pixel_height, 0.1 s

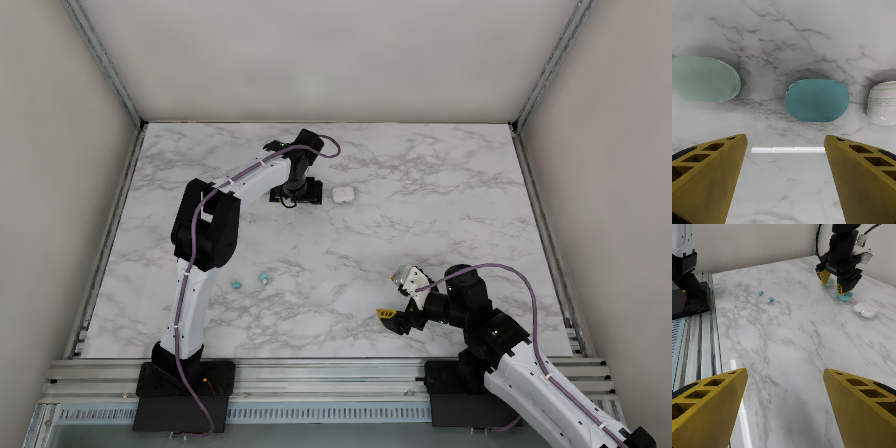R 122 843 315, -79 47 39, 44 0 90, 78. L -89 918 610, -1 97 26, 100 2 -3, 76. Camera 956, 1 86 50, 100 -1 0

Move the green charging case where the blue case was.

R388295114500500500501 L286184066536503496501
